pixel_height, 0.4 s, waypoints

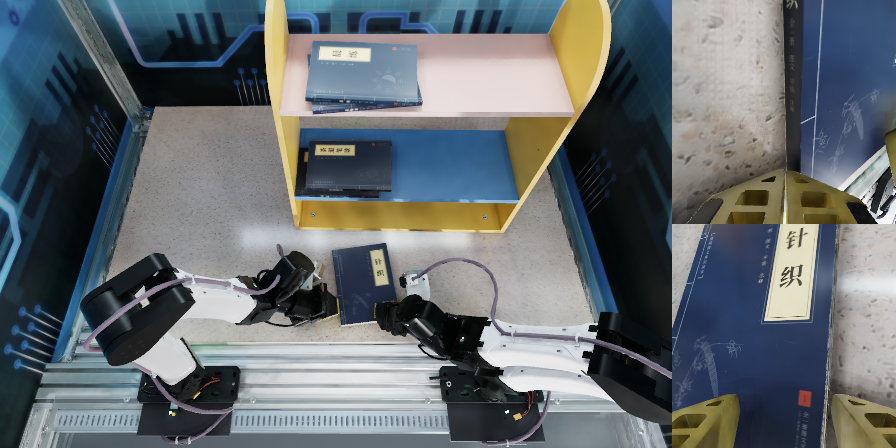R 111 924 328, -43 68 60, 90 36 24, 46. L -13 935 320, 69 72 7, 71 -70 5, 0. Camera 945, -1 86 50, 100 1 0

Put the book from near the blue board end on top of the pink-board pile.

R379310029495492508499 L333314004499500502501
